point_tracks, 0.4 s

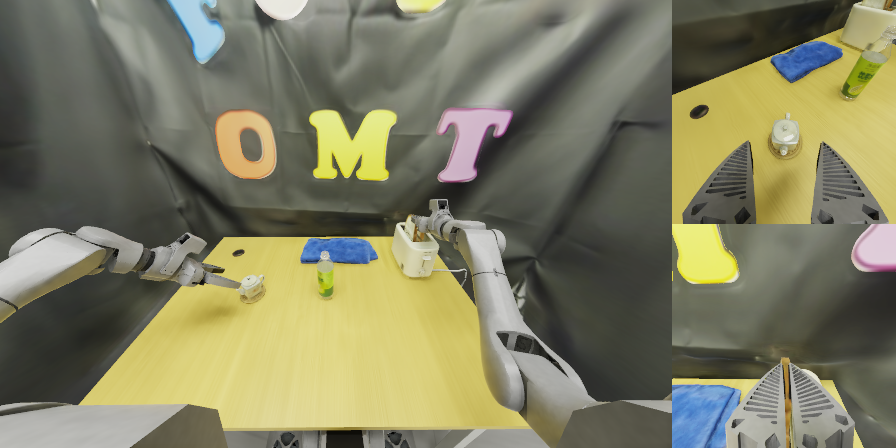R 357 -28 871, -6 -18 98, 100 -2 6, 7. L -378 189 676, 39 41 82, 79 31 -53, 103. Base. Camera 648, 1 -86 -50
0: (428.7, 222.4, 0.753)
1: (411.7, 218.0, 0.870)
2: (417.6, 217.9, 0.872)
10: (195.0, 270.5, 0.577)
11: (238.0, 286.1, 0.643)
12: (220.6, 270.0, 0.708)
base: (0.000, 0.000, 0.000)

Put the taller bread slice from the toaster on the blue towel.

0: (433.0, 208.6, 0.723)
1: (414.9, 205.9, 0.840)
2: (420.9, 205.8, 0.841)
10: (195.0, 270.6, 0.577)
11: (238.1, 286.2, 0.643)
12: (220.5, 270.0, 0.709)
base: (0.000, 0.000, 0.001)
